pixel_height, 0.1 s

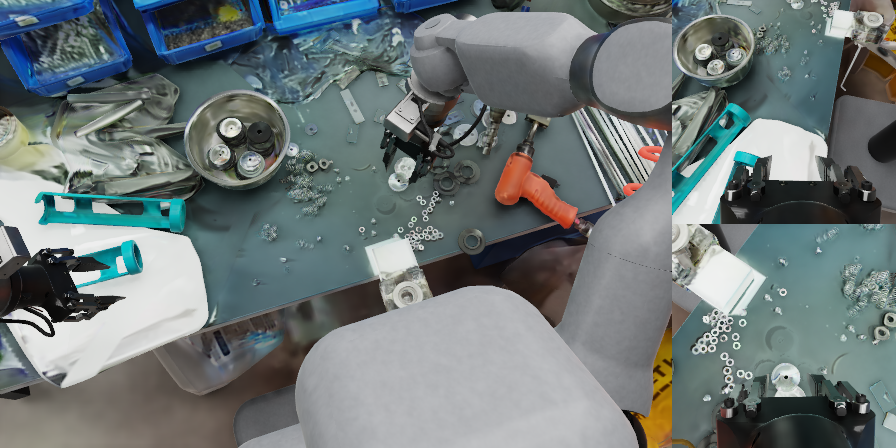R 108 1044 438, -13 98 -17, -80 0 60, 43. L -309 889 213, 40 88 24, 52 -1 -86, 49. Camera 1076, 0 95 32, 100 0 0

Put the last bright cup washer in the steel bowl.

R400175031500500500501 L111283187500500500501
